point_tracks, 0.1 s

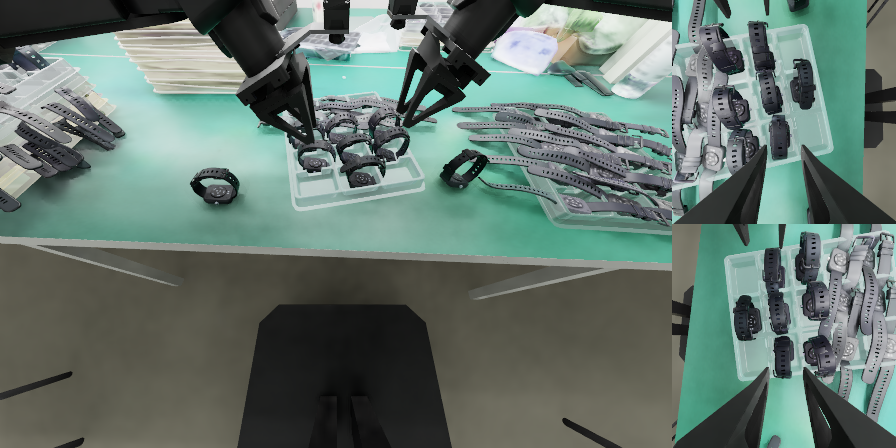R 115 -180 304, -43 50 76, -7 -85 52, 38. L -43 -146 288, 43 48 77, -2 85 -52, 38. Base. Camera 263, 0 -49 -87
0: (482.4, 13.0, 0.213)
1: (412.2, 123.1, 0.289)
2: (402.5, 103.4, 0.319)
10: (245.9, 28.4, 0.196)
11: (306.2, 140.0, 0.273)
12: (309.8, 117.9, 0.303)
base: (0.000, 0.000, 0.000)

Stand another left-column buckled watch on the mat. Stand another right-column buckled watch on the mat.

0: (469.1, 31.4, 0.226)
1: (405.3, 132.7, 0.301)
2: (396.3, 112.6, 0.332)
10: (254.6, 45.3, 0.209)
11: (309.9, 147.5, 0.286)
12: (312.8, 125.3, 0.317)
